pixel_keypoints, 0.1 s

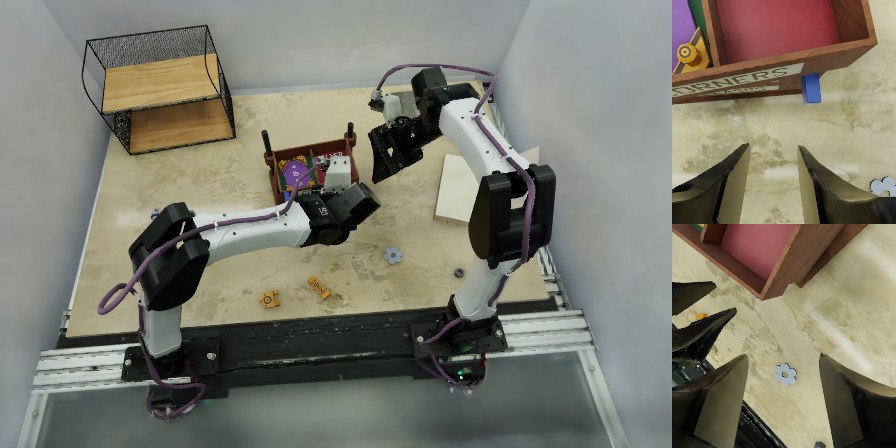R 105 -115 888, -60 27 75, 64 -40 65, 60. L -4 -25 921, -1 -37 93, 100 -3 0, 40. Camera 902, -1 -47 -88

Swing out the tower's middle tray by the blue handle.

R588379518533418504550392510 L519506508526470505498473501
